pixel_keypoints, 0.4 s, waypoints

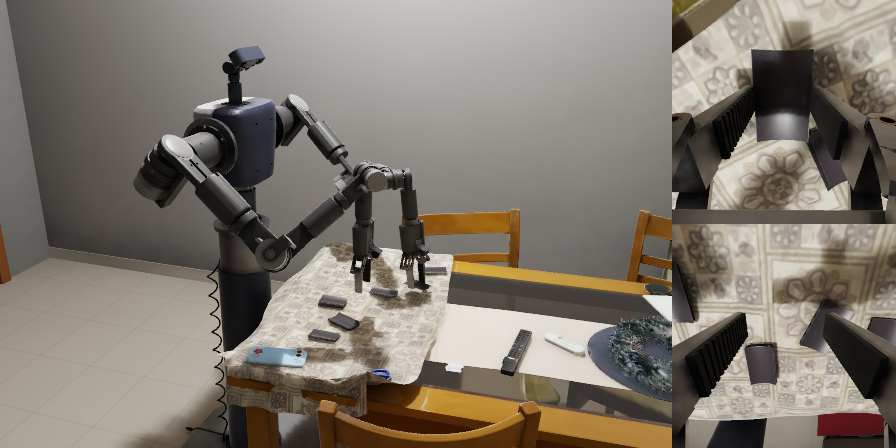R 77 176 1742, 1 94 35, -36 33 -87, 64. L 254 183 1906, 12 97 23, -70 25 -67, 48. Camera 869, 0 -94 -34

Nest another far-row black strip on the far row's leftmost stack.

R527534500532581502522601498 L586519534588576536591566538
